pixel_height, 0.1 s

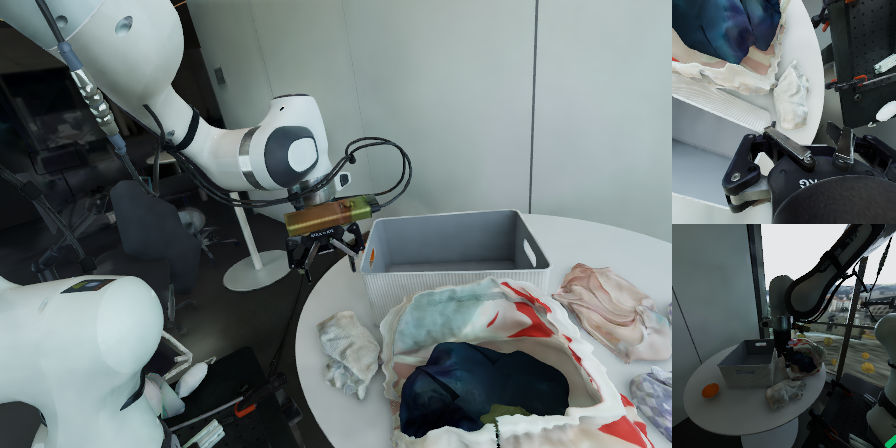R -80 357 568, 0 100 -1, -98 0 -18, 88. Camera 556, -8 40 92, 98 20 0

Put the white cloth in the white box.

R336295156501500500500
